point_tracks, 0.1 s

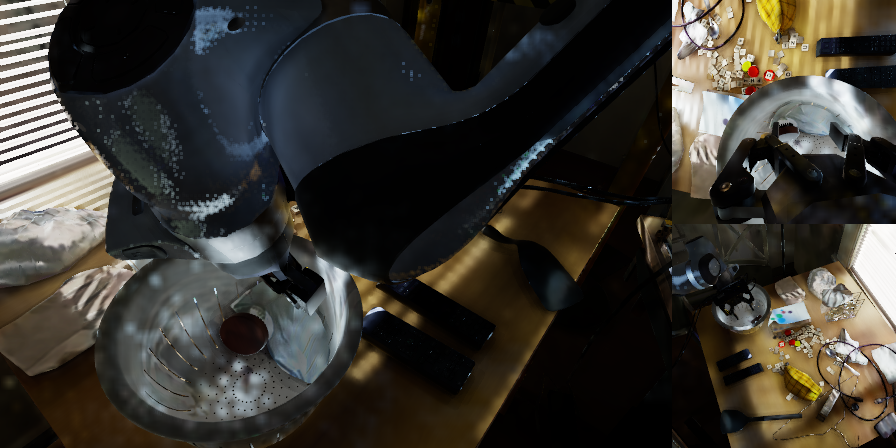R -67 61 494, 6 42 91, 79 53 -30, 73. Camera 529, 1 -76 -65
0: (248.9, 236.2, 0.386)
1: (244.1, 255.7, 0.508)
2: (307.4, 303.9, 0.480)

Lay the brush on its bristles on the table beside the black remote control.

0: (223.0, 264.8, 0.386)
1: (217.0, 274.8, 0.507)
2: (286.7, 315.8, 0.488)
